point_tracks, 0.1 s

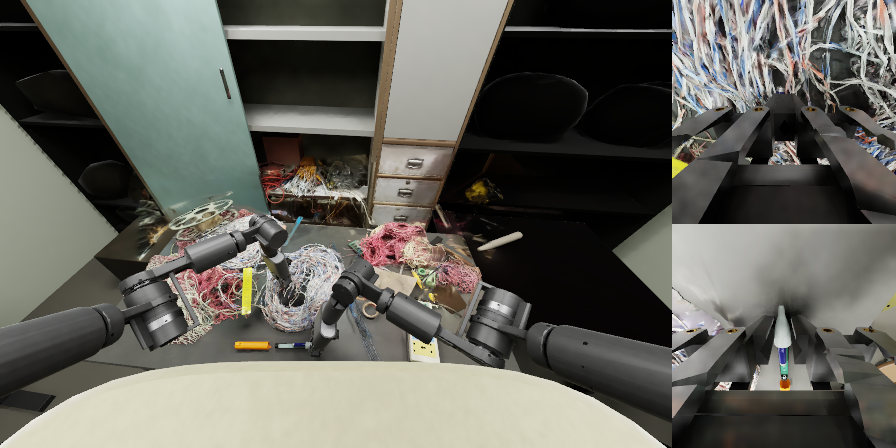R -74 386 730, -27 70 66, -2 68 -73, 17. L -196 234 878, 5 70 71, 78 43 -47, 0. Base. Camera 800, 0 -73 -68
0: (321.7, 330.2, 0.650)
1: (313.5, 338.7, 0.743)
2: (312.4, 351.2, 0.716)
10: (277.7, 267.3, 0.792)
11: (286.6, 286.3, 0.873)
12: (283.1, 283.4, 0.882)
base: (0.000, 0.000, 0.000)

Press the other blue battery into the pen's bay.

0: (321.7, 330.1, 0.650)
1: (313.3, 341.5, 0.737)
2: (312.7, 348.2, 0.722)
10: (277.7, 267.2, 0.793)
11: (286.5, 286.6, 0.872)
12: (283.6, 283.2, 0.883)
